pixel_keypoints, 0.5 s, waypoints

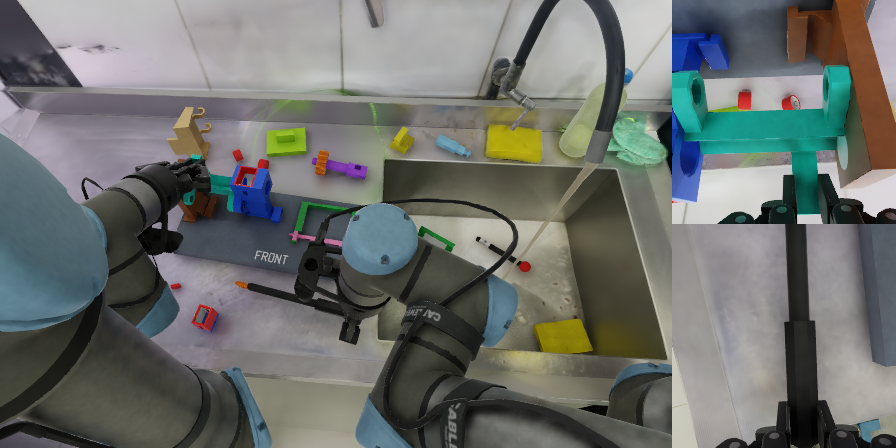R 29 150 720, -7 43 90, 28 -86 43, 21. L -258 -107 777, 17 -42 89, -98 -15 12, 18. Camera 1020, -4 -48 -88

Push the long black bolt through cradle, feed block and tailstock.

R539475552529516561531500545 L325446501355411499366414501
